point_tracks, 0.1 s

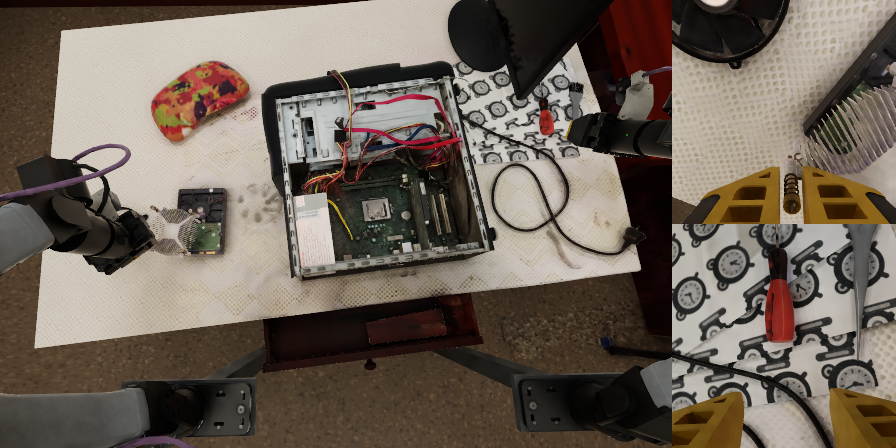R 497 -184 675, -13 -32 94, 98 13 18, 39. L -355 41 616, -4 17 98, 78 -60 14, 7. Camera 706, 0 -24 -97
0: (641.9, 137.4, 0.562)
1: (570.4, 130.0, 0.670)
2: (595.2, 135.2, 0.680)
10: (100.2, 237.7, 0.498)
11: (148.8, 241.7, 0.618)
12: (136.3, 250.6, 0.614)

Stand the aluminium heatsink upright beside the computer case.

0: (642.0, 137.4, 0.562)
1: (570.3, 129.9, 0.669)
2: (595.5, 135.2, 0.680)
10: (109.0, 246.2, 0.482)
11: (151.3, 246.6, 0.602)
12: (141.9, 253.9, 0.598)
